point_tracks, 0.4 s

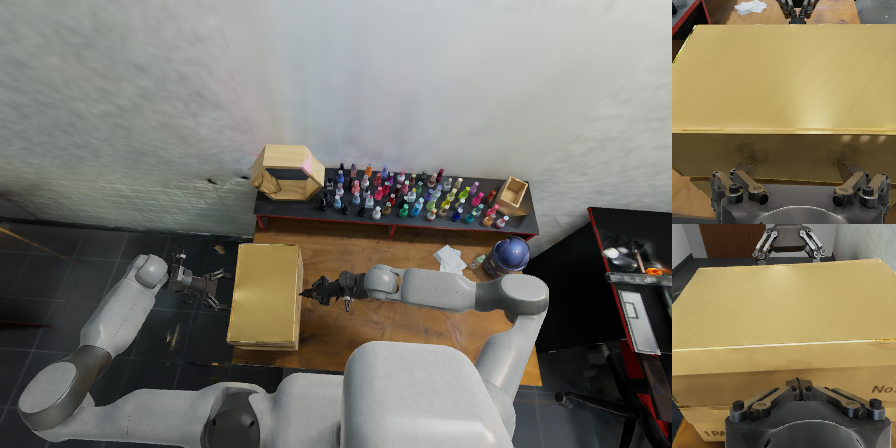R -119 235 1119, -81 24 53, 2 -90 44, 0. L -332 231 1121, 68 32 66, 0 90 -44, 89. Camera 1296, 2 -44 -90
0: (329.2, 289.8, 1.055)
1: (300.0, 297.8, 1.115)
2: (300.4, 291.8, 1.124)
10: (202.1, 286.5, 1.041)
11: (233.9, 310.4, 1.097)
12: (238.2, 277.8, 1.145)

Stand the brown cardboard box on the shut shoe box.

0: (326.7, 291.5, 1.061)
1: (297.1, 299.3, 1.118)
2: (297.5, 293.3, 1.127)
10: (203.9, 287.5, 1.052)
11: (235.6, 311.2, 1.105)
12: (240.1, 278.8, 1.153)
